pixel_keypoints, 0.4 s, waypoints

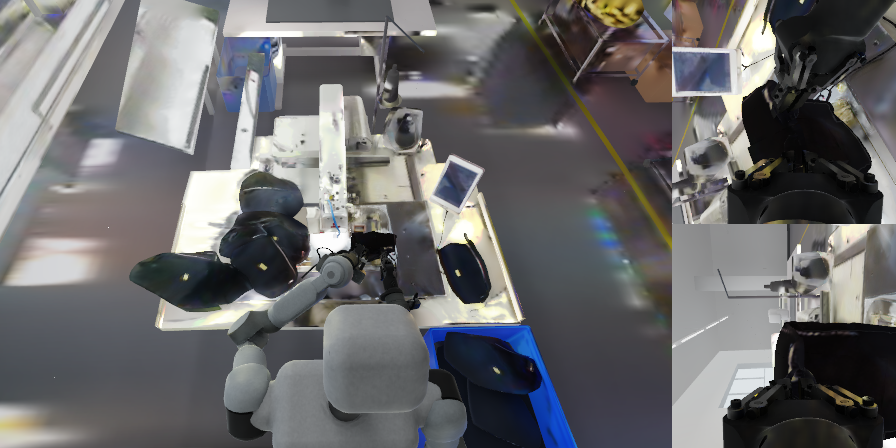R 165 90 1330, -14 -80 58, 0 59 81, 10. L 109 94 1327, 41 -16 90, -39 86 33, 10. Camera 1441, 1 -52 -86

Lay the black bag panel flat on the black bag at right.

R553581500545536504545539497 L518551499527548502534529496
